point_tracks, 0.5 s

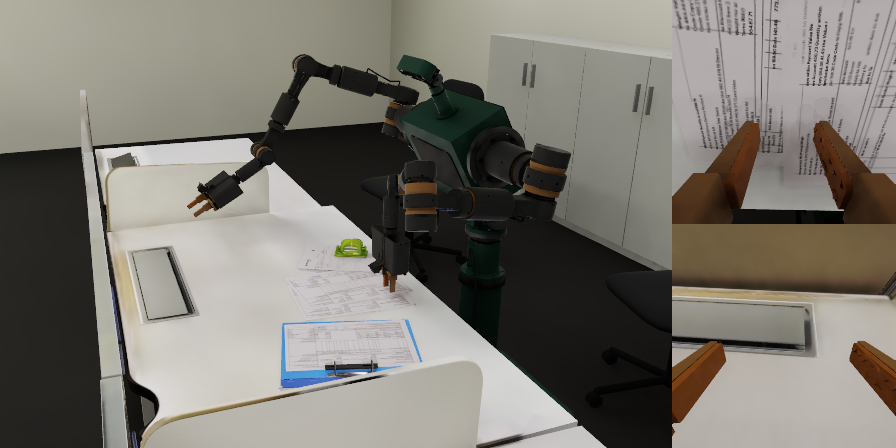R -435 -45 2110, -79 59 -16, -42 -32 85, 72. L 142 162 1829, 0 94 34, -37 -32 87, 29. Camera 812, 0 -94 -34
0: (226.3, 186.4, 2.129)
1: (198.2, 213.8, 2.071)
2: (191.0, 204.8, 2.149)
10: (390.3, 242.9, 1.787)
11: (385.1, 281.1, 1.850)
12: (393.3, 288.5, 1.807)

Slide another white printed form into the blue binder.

0: (226.3, 186.5, 2.129)
1: (198.2, 213.9, 2.071)
2: (191.0, 204.9, 2.149)
10: (389.6, 248.7, 1.795)
11: (384.4, 286.7, 1.858)
12: (392.6, 294.0, 1.815)
